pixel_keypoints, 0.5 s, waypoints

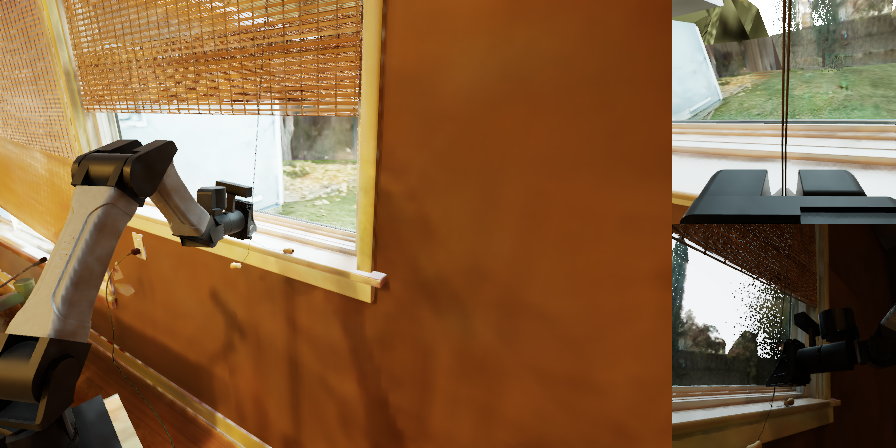R -236 16 969, 33 -19 92, 93 22 -29, 2. Camera 398, 0 -95 -32

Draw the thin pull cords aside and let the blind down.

R374509532395494530398496535
